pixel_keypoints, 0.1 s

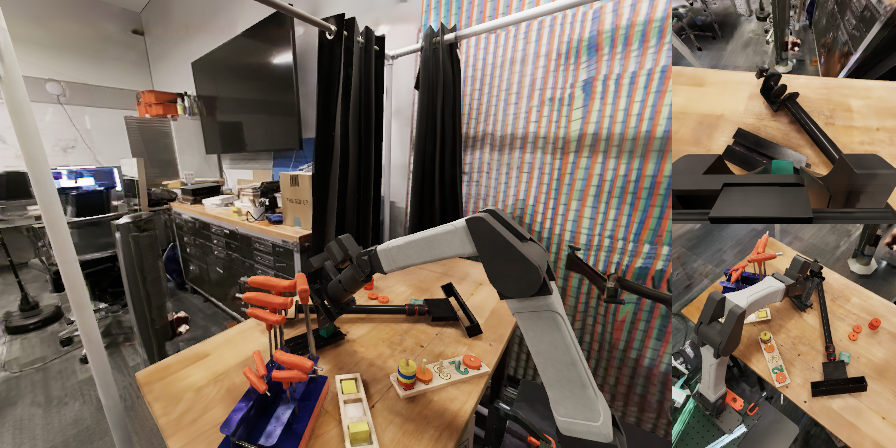R -19 254 706, -54 60 60, 61 -21 76, 51. Camera 470, -2 -97 -24

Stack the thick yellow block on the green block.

R529600461493642467508625461
